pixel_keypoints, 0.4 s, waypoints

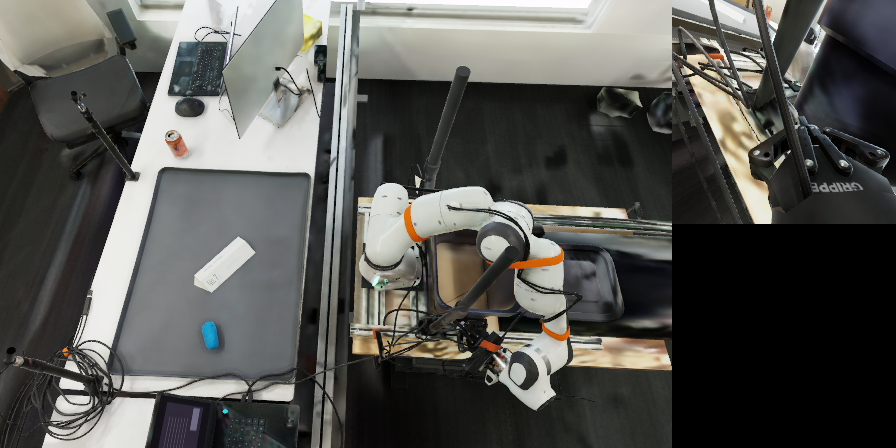R 398 324 1419, -52 -48 71, 63 -77 -7, 0. Camera 1463, 0 -46 -89

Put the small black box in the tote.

R658684505631649506633646506
